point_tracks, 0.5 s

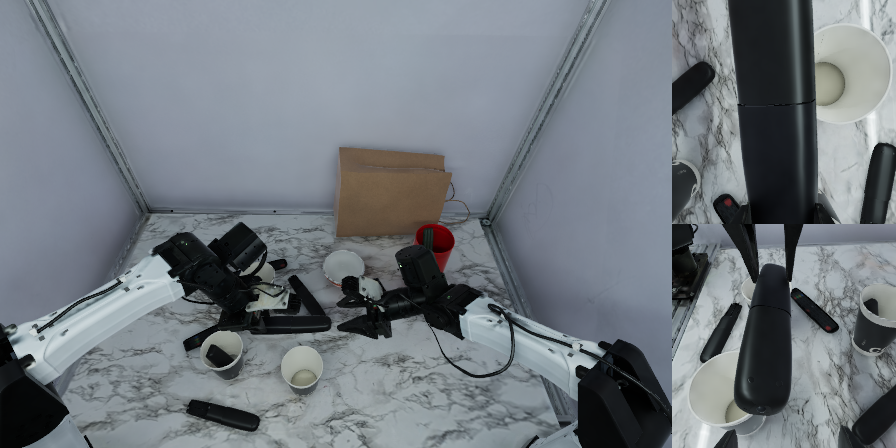R 15 187 715, -91 28 30, 1 -72 70, 49. L -149 197 710, 34 63 70, -6 76 -65, 32. Camera 853, 2 -68 -73
0: (400.6, 303.3, 0.679)
1: (343.6, 331.7, 0.691)
2: (343.3, 301.1, 0.739)
10: (229.4, 292.3, 0.625)
11: (259.4, 334.1, 0.693)
12: (264.5, 309.8, 0.727)

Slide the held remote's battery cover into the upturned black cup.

0: (401.0, 303.4, 0.674)
1: (343.3, 331.8, 0.685)
2: (342.9, 300.3, 0.733)
10: (231.1, 292.1, 0.633)
11: (261.4, 326.6, 0.710)
12: (263.3, 317.4, 0.723)
